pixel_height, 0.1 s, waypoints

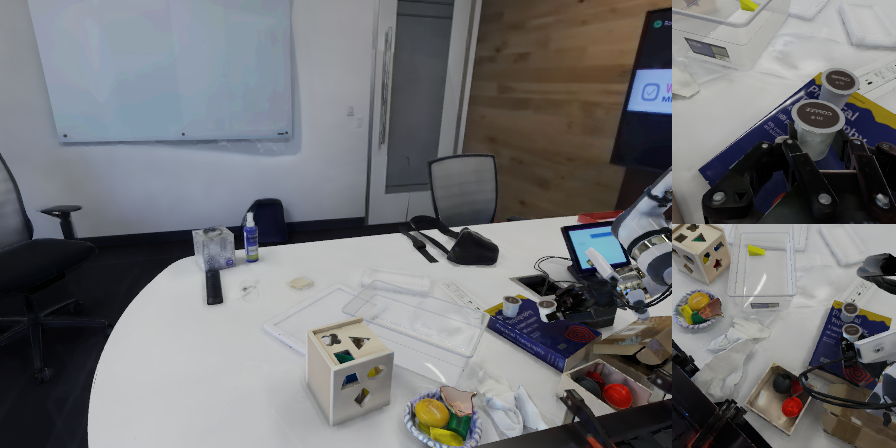R 584 568 887, -80 56 21, 24 -3 97, 39. Camera 661, 1 35 94, 100 -3 0

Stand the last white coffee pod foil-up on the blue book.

R549316083499500499461
